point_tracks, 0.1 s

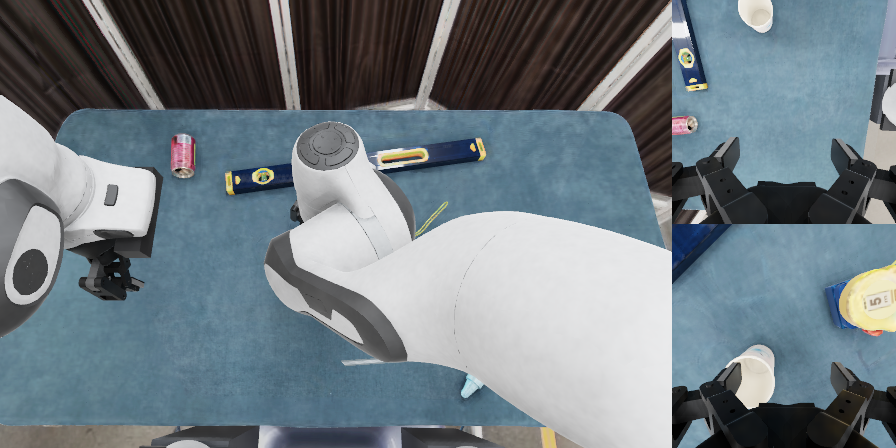R -10 31 760, 0 36 93, 86 47 -18, 85. L -263 36 562, 1 33 94, 0 94 -33, 85. Camera 846, 0 -36 -93
0: (329.7, 216.3, 0.648)
1: (306.0, 227.5, 0.770)
2: (355.7, 255.0, 0.751)
10: (89.7, 219.9, 0.449)
11: (134.1, 289.4, 0.544)
12: (146.6, 214.1, 0.579)

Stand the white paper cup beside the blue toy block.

0: (315.8, 218.4, 0.651)
1: (295.0, 228.2, 0.773)
2: (342.9, 257.8, 0.752)
